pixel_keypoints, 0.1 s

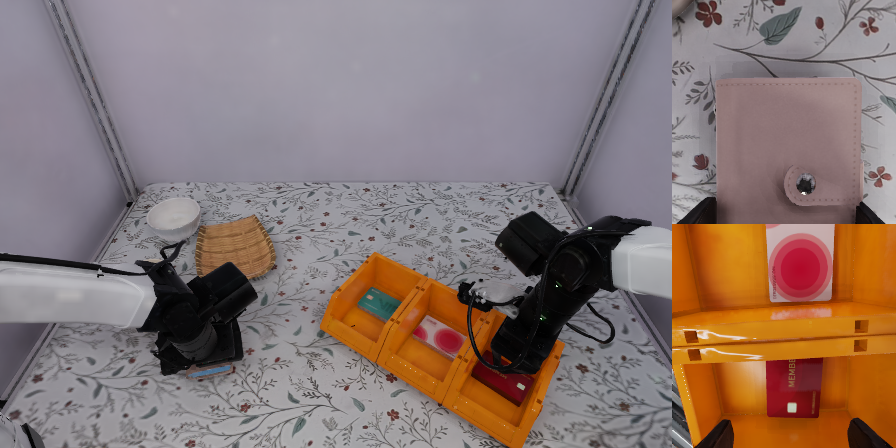R 270 194 652, -12 69 71, 63 -50 59, 68. L -219 222 721, -10 49 87, 97 -15 19, 74. Camera 668, -2 -76 -65

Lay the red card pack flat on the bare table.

R702638539654727536677667536 L372688442413705447362716459
